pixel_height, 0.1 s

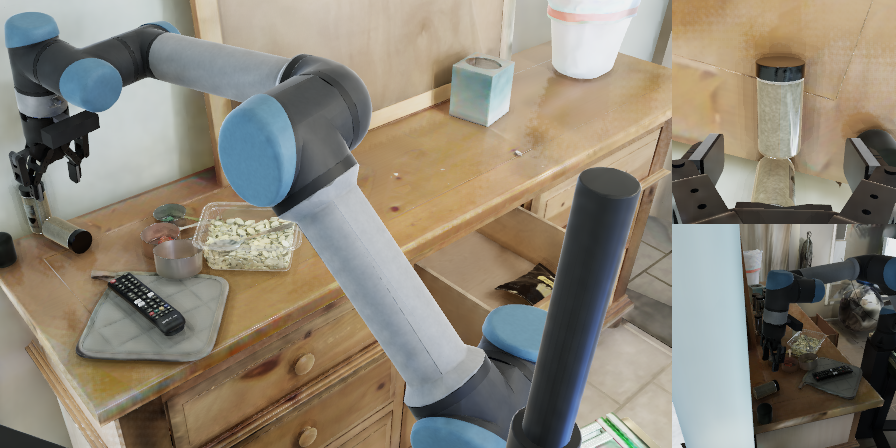R -487 655 1075, -11 99 8, -58 0 -81, 66. Camera 1083, 0 57 82, 100 0 0

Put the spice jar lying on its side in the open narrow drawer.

R059193407500500500500
